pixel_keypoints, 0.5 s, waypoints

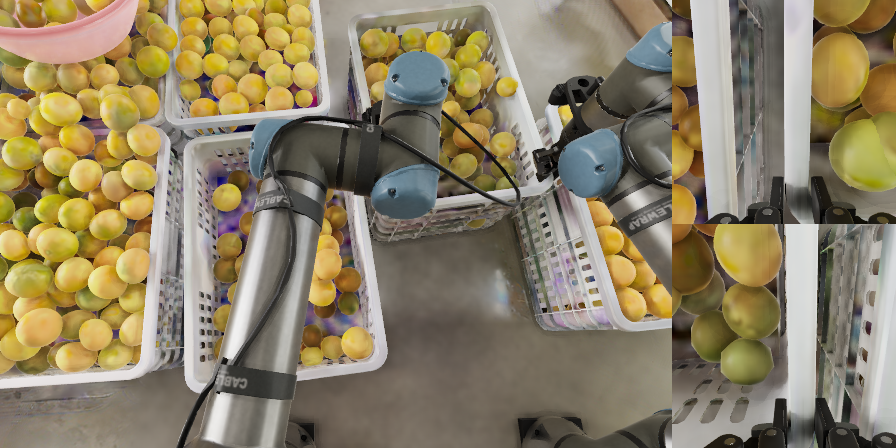R 430 -101 752, 1 39 92, 99 -13 4, 21. L 99 -53 726, 1 38 93, 99 -14 4, 21. Camera 958, 1 -29 -96

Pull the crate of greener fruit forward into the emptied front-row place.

R744372504698427503720422504 L558409503558456502541459502
